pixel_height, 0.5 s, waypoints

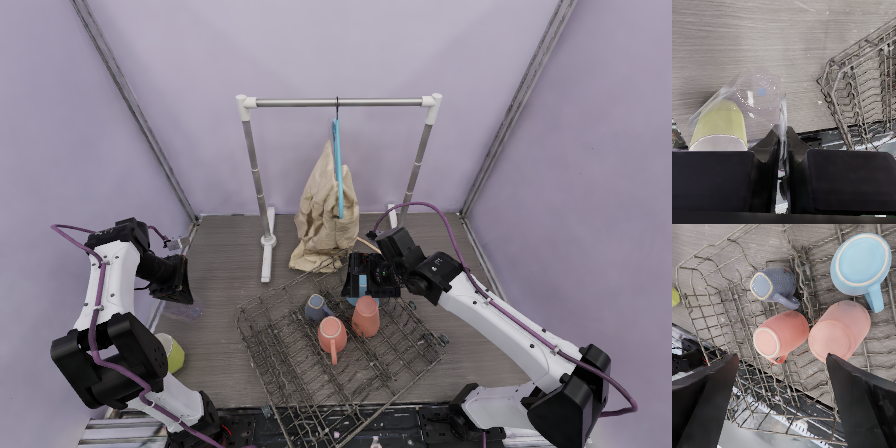R 63 628 351, -50 75 42, 86 44 24, 88. L -388 664 349, 24 95 21, 96 -27 8, 7. Camera 851, 0 73 68, 100 0 0

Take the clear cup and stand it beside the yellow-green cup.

R368301191501496459501 L173310138495505529493
